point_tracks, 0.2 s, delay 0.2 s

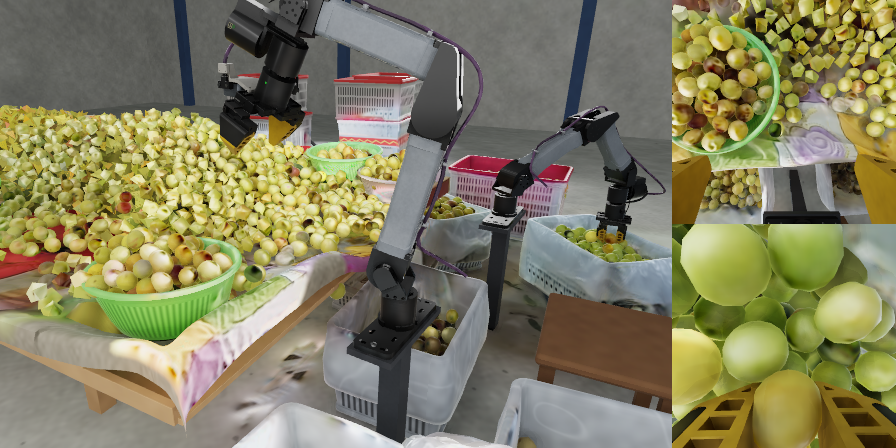R 925 55 1608, 6 93 36, 83 15 -53, 29. L -143 -143 836, -40 74 54, 54 -29 79, 93. Camera 823, 0 -94 -34
0: (615.5, 206.8, 1.565)
1: (601.8, 239.1, 1.621)
2: (618.5, 241.7, 1.594)
10: (277.2, 80.8, 0.771)
11: (275.2, 137.9, 0.881)
12: (231.5, 147.7, 0.792)

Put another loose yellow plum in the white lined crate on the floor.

0: (616.8, 207.0, 1.563)
1: (603.9, 239.4, 1.619)
2: (619.6, 241.7, 1.594)
10: (277.3, 80.7, 0.771)
11: (275.3, 137.9, 0.881)
12: (231.6, 147.6, 0.791)
